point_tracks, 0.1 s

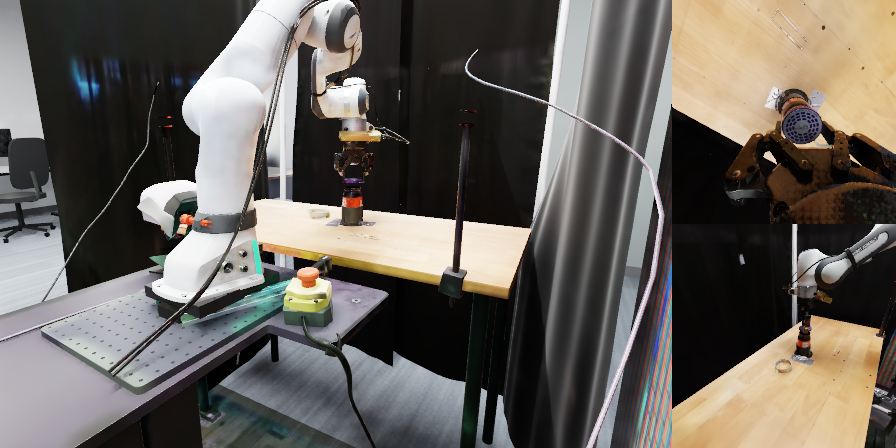R 63 -155 1395, 0 97 24, -100 2 -10, 66. Camera 339, 0 -97 -24
0: (353.7, 147.2, 1.366)
1: (365.2, 180.8, 1.399)
2: (341.6, 181.2, 1.391)

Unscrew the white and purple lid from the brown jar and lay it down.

0: (353.4, 147.5, 1.367)
1: (359.2, 181.3, 1.397)
2: (346.6, 181.4, 1.393)
